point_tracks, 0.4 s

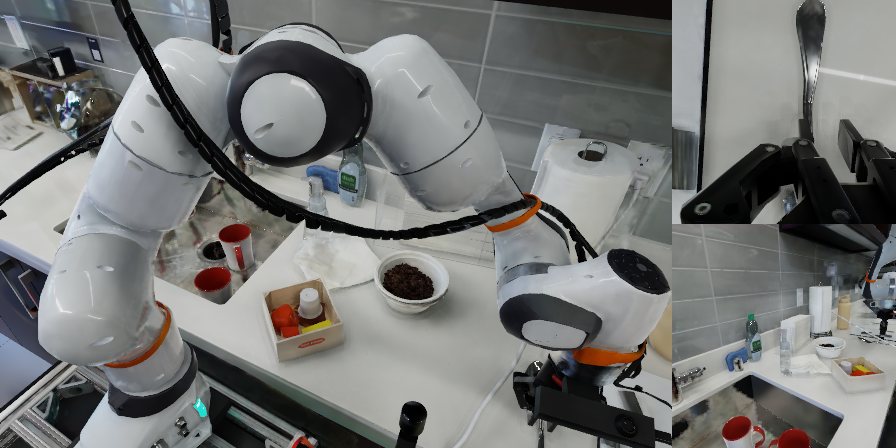R 333 316 717, -2 78 63, -95 -22 23, 26. Camera 733, 0 -78 -63
0: (568.6, 378.2, 0.641)
1: (557.3, 424.3, 0.711)
2: (527.4, 415.3, 0.722)

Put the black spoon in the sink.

0: (568.9, 384.5, 0.655)
1: (559.6, 429.3, 0.725)
2: (529.9, 420.4, 0.736)
